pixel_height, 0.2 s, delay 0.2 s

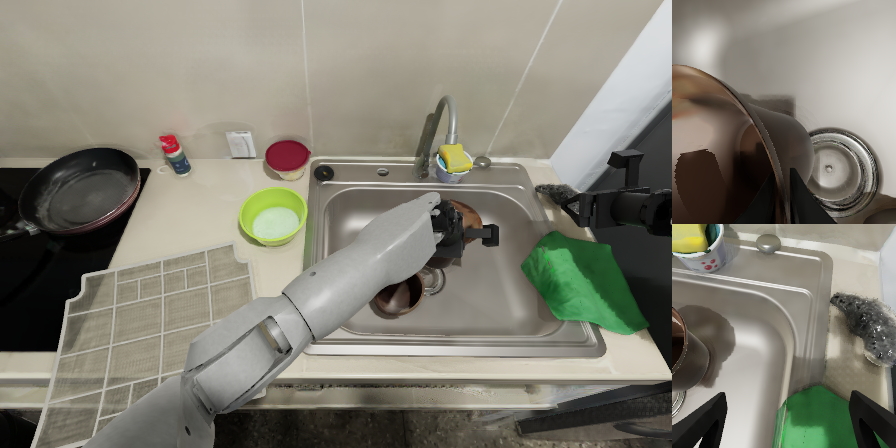R 523 535 439, -11 70 71, 99 0 16, 74. L 292 685 426, 47 86 21, -15 32 -94, 8. Base. Head 0 54. Camera 712, 1 81 58, 100 -1 0

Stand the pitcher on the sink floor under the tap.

R583203177500500500501 L454245026501501499493 B500500500 E500500
